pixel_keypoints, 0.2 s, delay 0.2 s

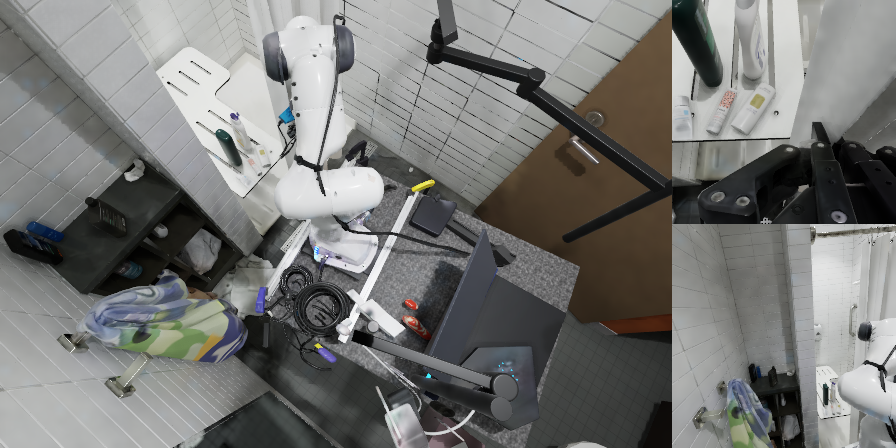R -182 -401 1498, -52 -16 84, 65 -72 26, 5. Camera 1267, 0 -33 -94

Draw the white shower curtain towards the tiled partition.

R453389473438394474440390473
